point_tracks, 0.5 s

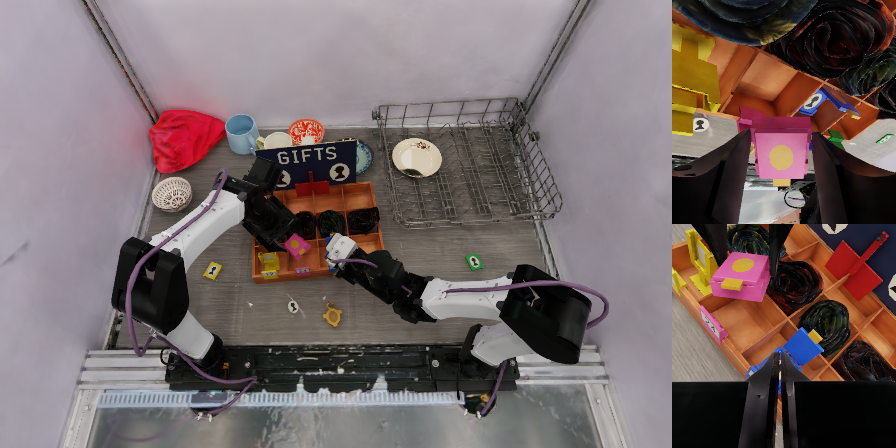R -2 69 928, -70 -43 57, 58 -81 9, 0. L -114 39 969, 23 32 92, 69 -72 8, 47. Camera 978, -2 -50 -87
0: (373.4, 278.9, 0.860)
1: (332.8, 256.5, 0.927)
2: (337.7, 249.6, 0.929)
10: (271.6, 224.3, 0.858)
11: (299.3, 229.8, 0.971)
12: (280.6, 249.3, 0.966)

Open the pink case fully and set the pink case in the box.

0: (366.6, 273.6, 0.869)
1: (326.5, 250.5, 0.933)
2: (331.4, 243.7, 0.934)
10: (281.4, 215.2, 0.866)
11: (303.6, 226.9, 0.976)
12: (298.7, 233.5, 0.975)
